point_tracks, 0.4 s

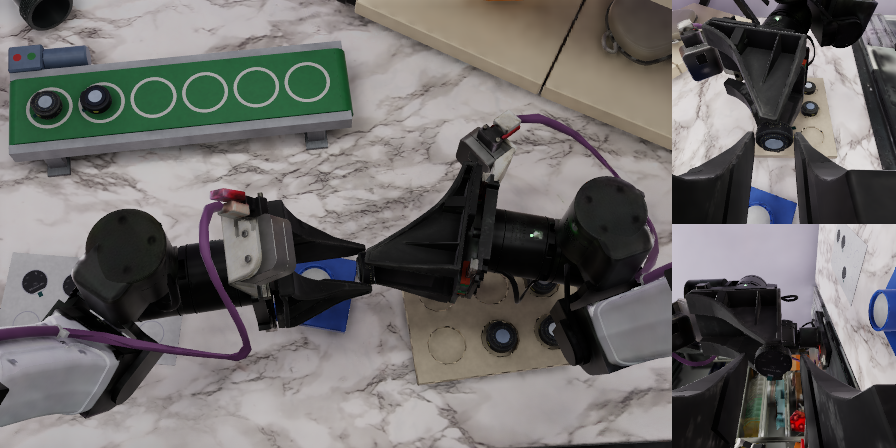R 40 31 761, -98 -17 7, 0 37 93, 44. L 17 38 748, 99 -14 7, 16 92 -35, 28. Camera 853, 1 -35 -94
0: (517.7, 282.6, 0.753)
1: (383.6, 246.4, 0.731)
2: (380.1, 270.7, 0.790)
10: (216.9, 288.0, 0.739)
11: (359.8, 294.1, 0.740)
12: (350.5, 241.7, 0.756)

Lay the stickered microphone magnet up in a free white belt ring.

0: (566.4, 269.6, 0.739)
1: (424.6, 244.7, 0.732)
2: (428.4, 265.3, 0.792)
10: (194.8, 275.2, 0.737)
11: (334.8, 265.3, 0.750)
12: (330.6, 244.1, 0.758)
